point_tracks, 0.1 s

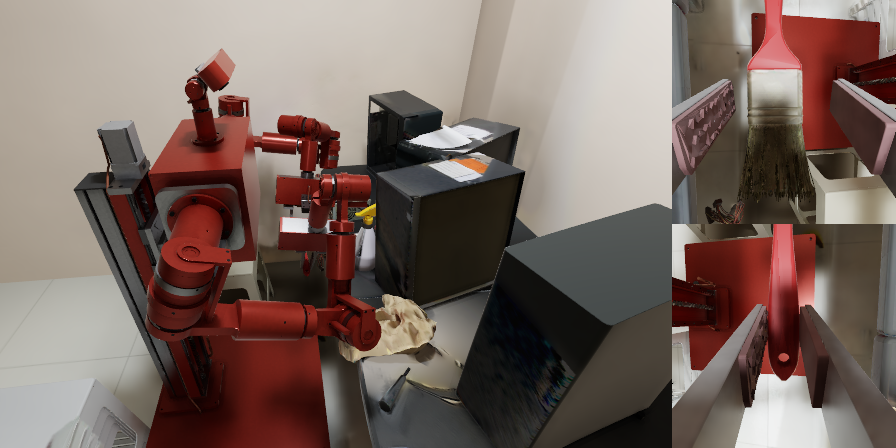R -77 104 962, -19 59 78, 98 6 19, 18. L -96 35 1043, -10 96 25, -98 -5 -20, 58. Camera 776, 0 -83 -56
0: (313.1, 238.1, 0.868)
1: (299.5, 263.4, 0.958)
2: (313.9, 263.9, 0.966)
10: (305.6, 195.1, 1.013)
11: (288.5, 235.8, 1.035)
12: (315.9, 237.0, 1.050)

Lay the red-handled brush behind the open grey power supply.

0: (313.6, 237.0, 0.867)
1: (303.2, 262.4, 0.960)
2: (310.8, 262.7, 0.963)
10: (305.6, 195.1, 1.013)
11: (288.8, 235.8, 1.035)
12: (315.6, 237.0, 1.050)
